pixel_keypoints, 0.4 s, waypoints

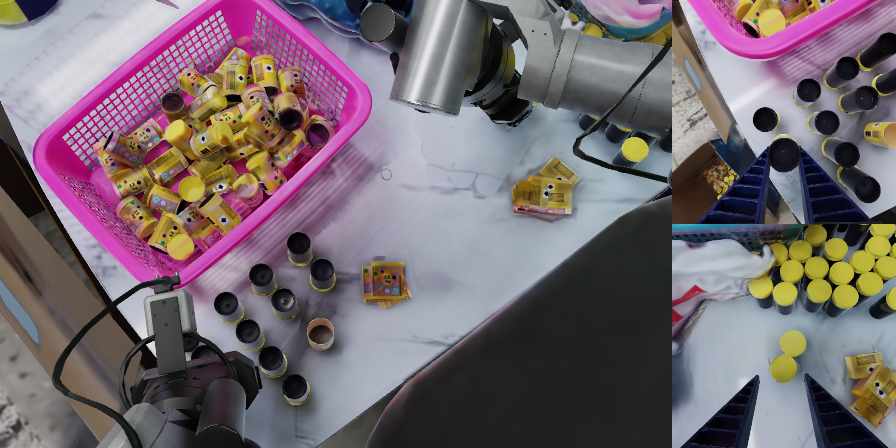R 209 -165 930, 44 -6 90, 61 76 -25, 47. L -143 152 824, -9 -18 98, 98 -20 5, 28. Camera 899, 0 -33 -94

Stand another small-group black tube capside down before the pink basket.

R638289505648275504685335502 L365771503389699502357709502
